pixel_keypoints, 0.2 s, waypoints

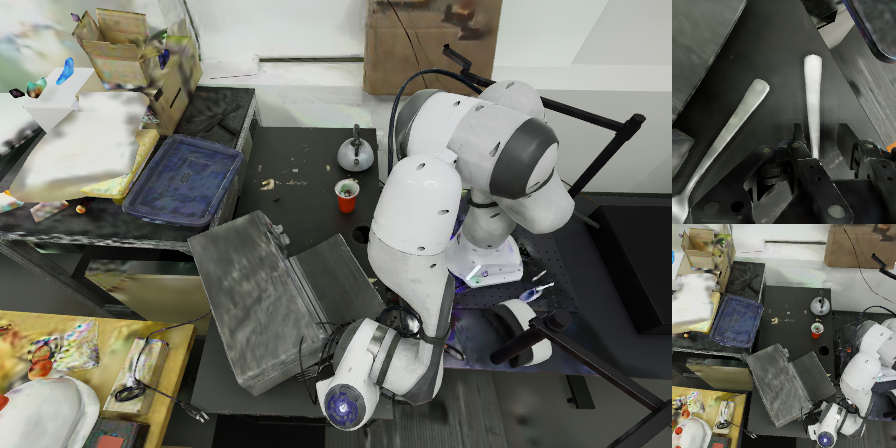R 87 376 863, 21 25 94, 86 42 -31, 34. Camera 950, 0 -56 -83

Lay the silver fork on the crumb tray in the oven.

R526738506528723499535729512
